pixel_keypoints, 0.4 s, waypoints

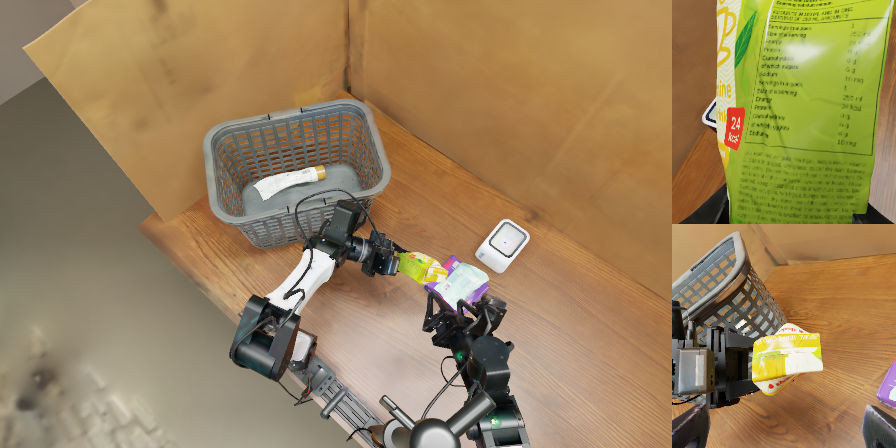R 222 154 859, -16 -67 73, 85 28 45, 75. L 161 86 1009, 94 24 23, -25 97 5, 38. Camera 1150, -2 -45 -89

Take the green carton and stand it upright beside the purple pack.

R619646569581570567612585562 L521537499566570499571538498
